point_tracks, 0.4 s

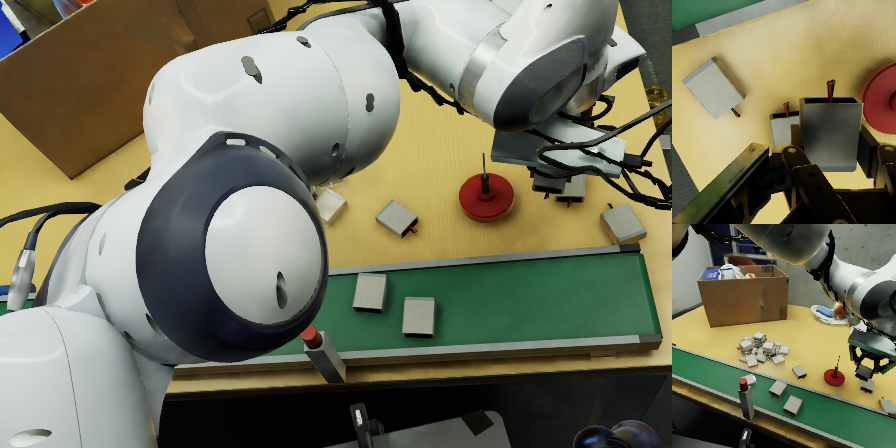R 284 -72 899, 21 48 85, -93 -16 32, 41. Camera 871, -22 -50 -84
0: (557.7, 113.3, 0.797)
1: (575.8, 172.7, 0.890)
2: (528.1, 166.6, 0.909)

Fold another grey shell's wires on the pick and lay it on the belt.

0: (502.8, 77.9, 0.853)
1: (511.5, 137.4, 0.950)
2: (496.3, 135.7, 0.957)
